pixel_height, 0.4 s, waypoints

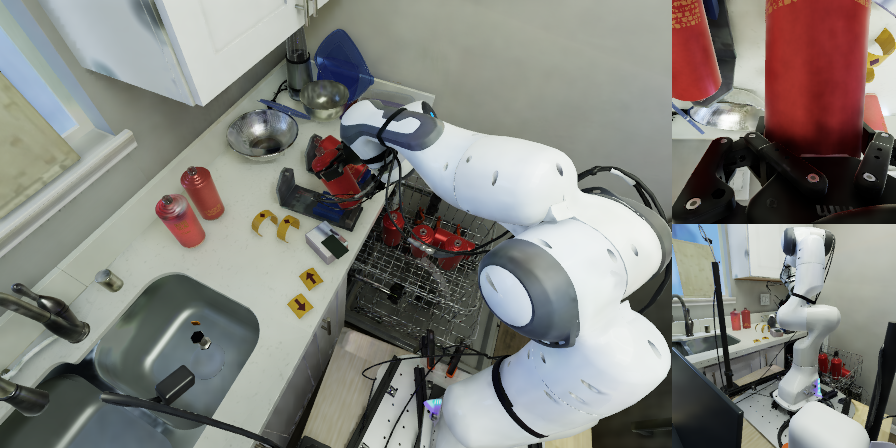R -33 675 661, -66 69 28, -39 -1 -92, 84. Camera 878, 0 83 56, 100 0 0

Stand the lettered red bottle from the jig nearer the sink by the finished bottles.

R279137291521517535476
